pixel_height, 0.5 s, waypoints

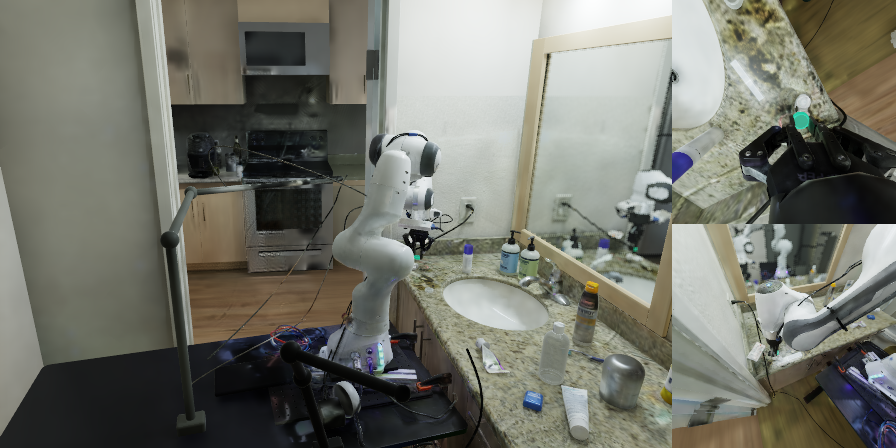R 344 686 1748, 0 100 -1, -88 1 47, 29. Camera 744, 0 30 95, 100 0 0

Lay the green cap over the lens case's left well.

R419257048500500500471
